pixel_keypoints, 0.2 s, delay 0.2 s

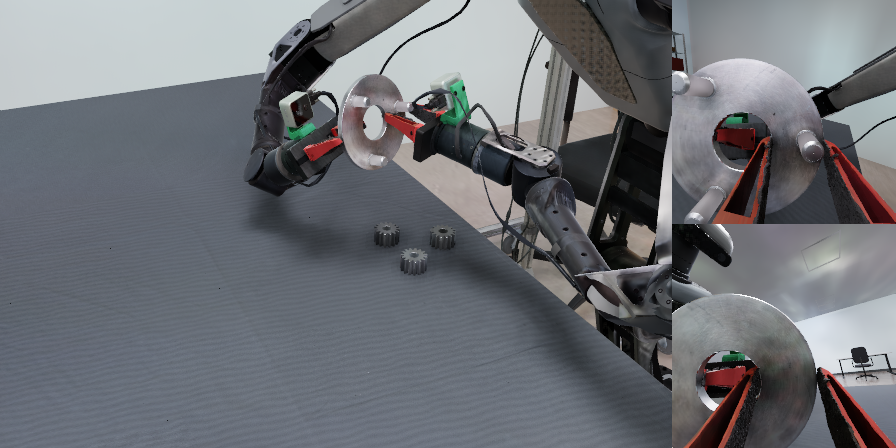R 19 -123 1137, 56 -18 -81, -65 51 -56, 44. L 94 -160 1180, -74 -44 50, 67 -44 60, 44. Camera 685, 0 -87 -49

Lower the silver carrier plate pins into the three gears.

R470403500525362496504383505 L631385499580323503546352495
